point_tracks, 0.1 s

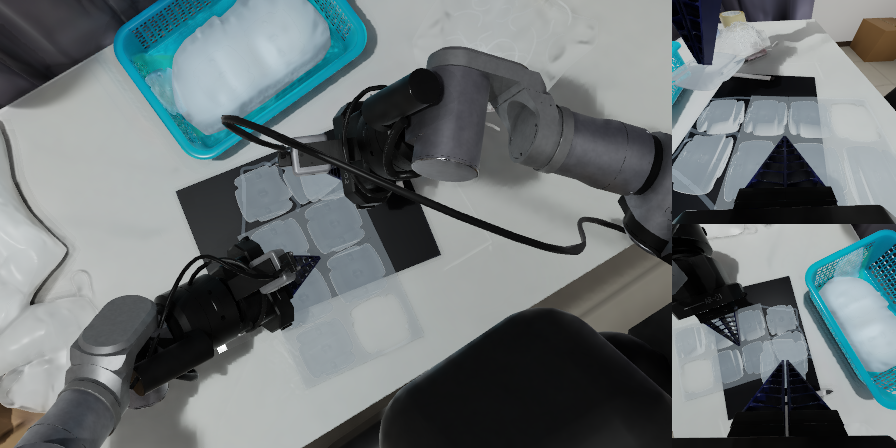R -9 -70 1161, -49 16 86, -16 -98 9, 5. L -29 48 1231, 75 -35 56, 48 87 -8, 0. Camera 1243, 0 -9 -100
0: (380.5, 145.4, 1.058)
1: (330.8, 177.5, 1.160)
2: (327.6, 158.0, 1.162)
10: (240.8, 296.4, 1.164)
11: (317.4, 267.0, 1.230)
12: (310.2, 253.7, 1.232)

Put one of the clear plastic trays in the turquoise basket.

0: (358.6, 97.9, 1.055)
1: (309.1, 127.9, 1.157)
2: (308.1, 112.1, 1.159)
10: (240.7, 296.4, 1.164)
11: (317.4, 266.9, 1.230)
12: (310.2, 253.7, 1.232)
